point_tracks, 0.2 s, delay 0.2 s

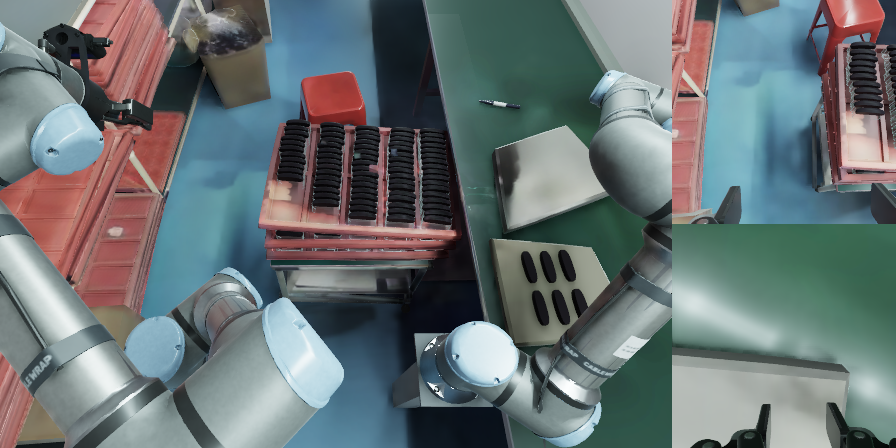R 785 -159 1052, 0 48 88, 46 78 -43, 41. L -396 -186 713, 2 4 100, 100 1 -2, 88. Camera 936, -1 -48 -88
0: (647.6, 137.8, 0.947)
1: (608.2, 159.4, 1.065)
2: (625.2, 175.0, 1.039)
10: (82.9, 103.1, 0.593)
11: (155.0, 125.7, 0.712)
12: (98.9, 125.8, 0.714)

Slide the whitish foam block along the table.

0: (636.8, 141.1, 1.021)
1: (604.0, 160.1, 1.141)
2: (613.8, 176.4, 1.111)
